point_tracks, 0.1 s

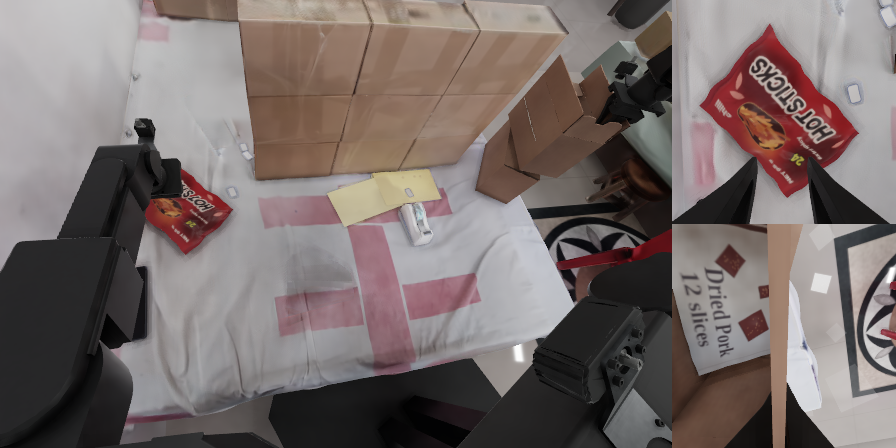R 616 -226 692, -16 43 89, 98 19 9, 2. L -353 -75 613, -22 9 97, 97 -11 23, 38. Base. Camera 711, 17 -42 -89
0: (656.1, 84.2, 0.585)
1: (594.1, 126.6, 0.691)
2: (602.6, 128.7, 0.693)
10: (141.9, 172.8, 0.496)
11: (181.4, 186.9, 0.619)
12: (150.7, 189.1, 0.606)
base: (0.000, 0.000, 0.000)

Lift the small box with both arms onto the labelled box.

0: (652.8, 86.4, 0.590)
1: (592.1, 128.2, 0.696)
2: (599.7, 130.1, 0.697)
10: (142.0, 172.7, 0.496)
11: (181.8, 186.8, 0.619)
12: (150.3, 189.0, 0.606)
